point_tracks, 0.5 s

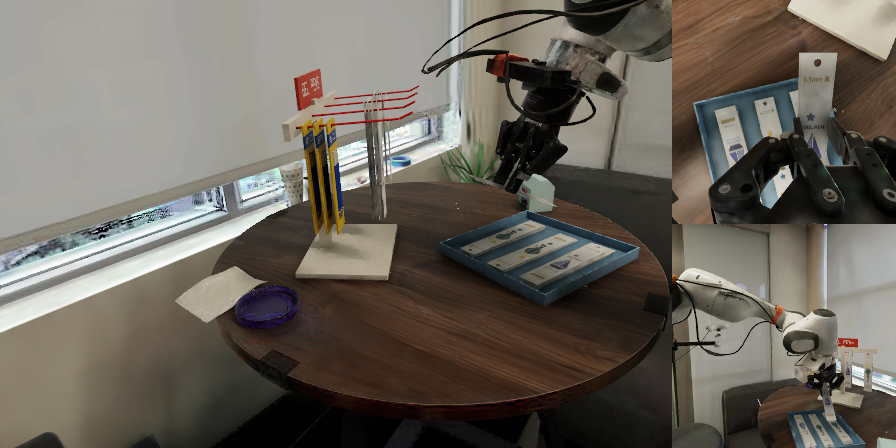R 283 -69 735, -35 87 35, -26 -45 86, 32. Camera 386, -9 -91 -39
0: (544.5, 112.6, 0.693)
1: (516.8, 188.0, 0.713)
2: (498.1, 176.4, 0.757)

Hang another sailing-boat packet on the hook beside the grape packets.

0: (540.2, 88.0, 0.706)
1: (481.8, 143.1, 0.737)
2: (478.1, 139.5, 0.754)
